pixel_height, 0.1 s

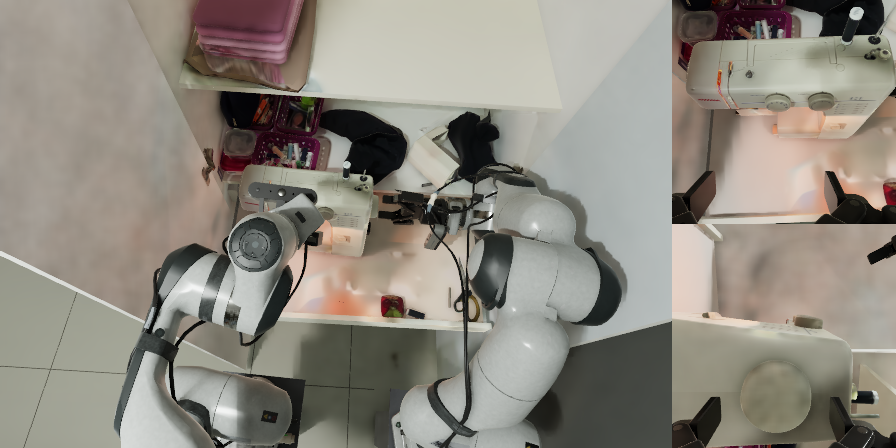R 138 964 505, -100 -1 9, 1 -100 0, 89. L -88 789 348, 2 89 45, 99 3 -11, 90. Camera 1168, 2 91 42, 100 -2 0

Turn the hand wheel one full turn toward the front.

R378207204500500500501 L289233375500505502460
